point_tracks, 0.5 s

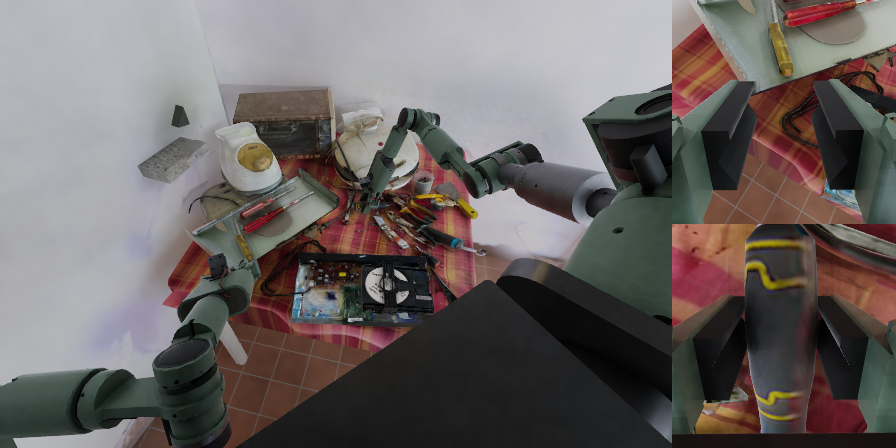R 98 -64 1099, -28 68 68, -18 -73 66, 32. L -203 91 644, -16 -14 98, 95 -29 11, 29. Base. Head -32 48. Camera 804, 0 -67 -75
0: (377.4, 178.3, 1.018)
1: (366.4, 210.8, 1.082)
2: (362.8, 200.3, 1.116)
10: (223.8, 289.4, 0.526)
11: (246.8, 265.5, 0.646)
12: (222.9, 273.0, 0.641)
base: (0.000, 0.000, 0.000)
head: (-0.562, 0.838)

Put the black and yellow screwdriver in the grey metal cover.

0: (372.0, 176.0, 1.005)
1: (356.6, 205.4, 1.074)
2: (355.2, 201.2, 1.088)
10: (223.7, 289.3, 0.526)
11: (247.1, 265.4, 0.646)
12: (222.5, 273.1, 0.641)
base: (0.000, 0.000, -0.005)
